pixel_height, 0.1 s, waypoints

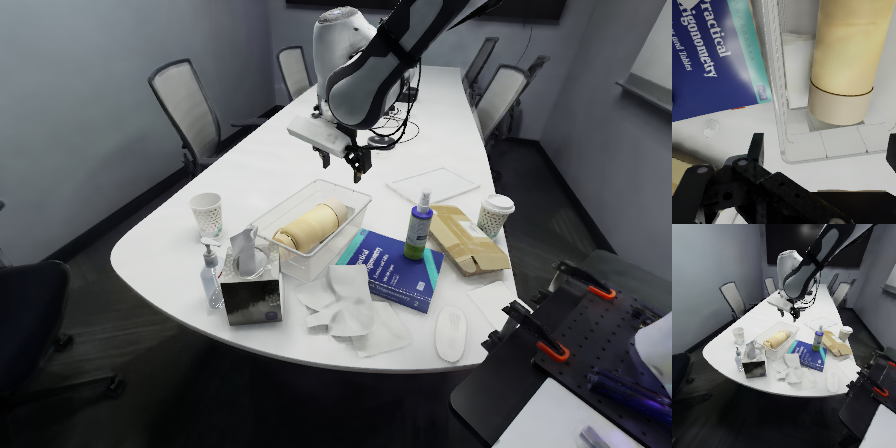R 29 361 716, 8 96 26, -80 -9 59, 88. Camera 597, 3 58 81, 100 -4 0

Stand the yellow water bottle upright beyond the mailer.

R317192167518504496500
